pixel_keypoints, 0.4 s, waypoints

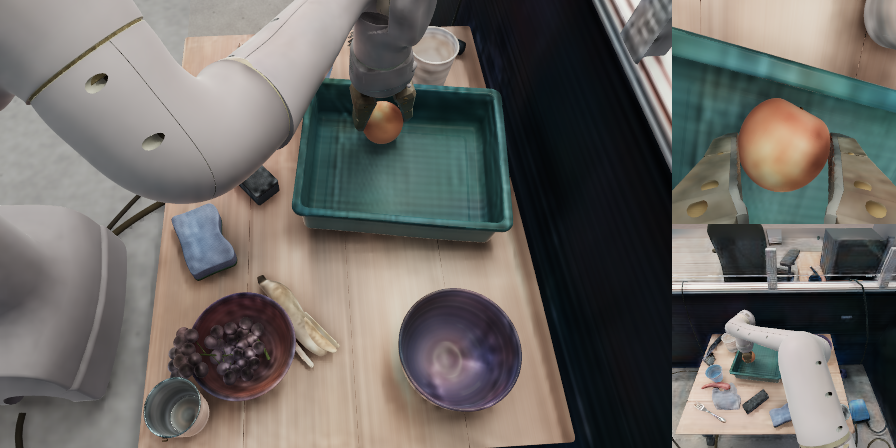R 78 -182 835, 10 41 91, 98 -21 -1, 64. Camera 724, 0 -45 -89

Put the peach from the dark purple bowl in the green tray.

R542266510531343508557335509
